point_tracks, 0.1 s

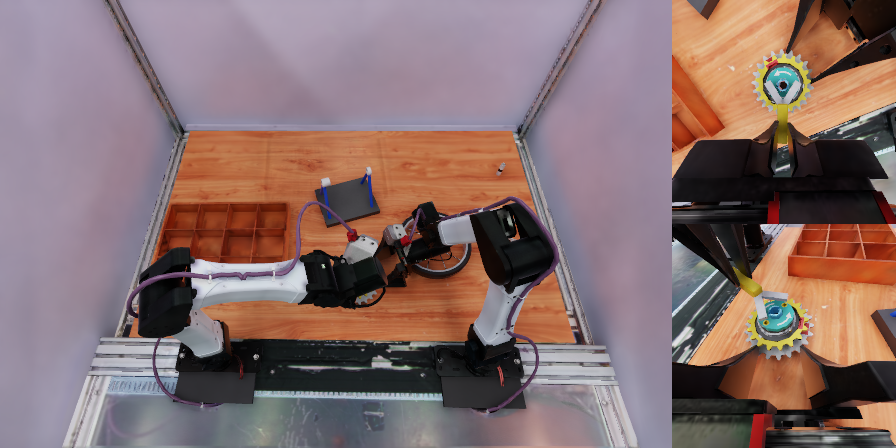R 100 126 971, -93 35 7, -26 -80 55, 66. L 24 156 885, 23 -1 97, 89 40 -21, 15. Camera 936, -2 -51 -86
0: (418.7, 256.9, 0.963)
1: (379.9, 287.6, 0.948)
2: (369.5, 258.7, 0.995)
10: (334.2, 301.2, 0.768)
11: (353.1, 293.6, 0.881)
12: (339.6, 287.0, 0.889)

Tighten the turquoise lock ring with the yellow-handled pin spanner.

0: (418.7, 256.9, 0.963)
1: (380.9, 290.3, 0.943)
2: (368.6, 256.2, 0.999)
10: (331.4, 296.3, 0.763)
11: (348.1, 287.4, 0.877)
12: (340.3, 283.8, 0.882)
